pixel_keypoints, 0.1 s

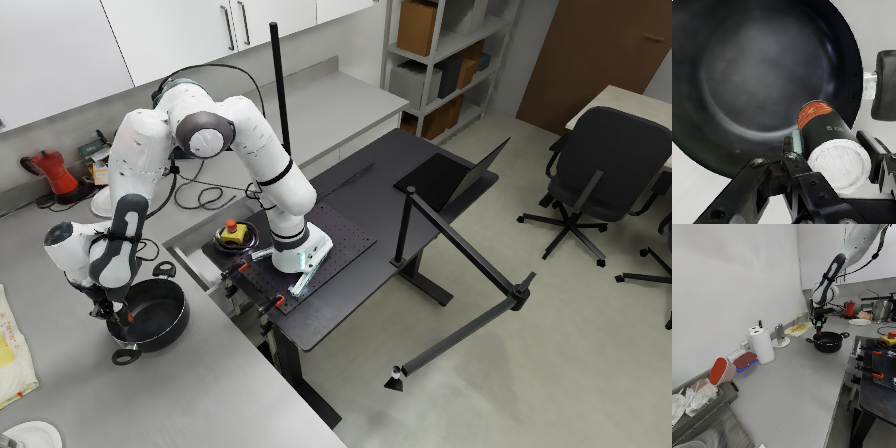R -640 256 1123, 1 69 72, -9 72 -69, 41. Camera 1187, 0 -69 -72

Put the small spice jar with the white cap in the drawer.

R272575523291606509288615534
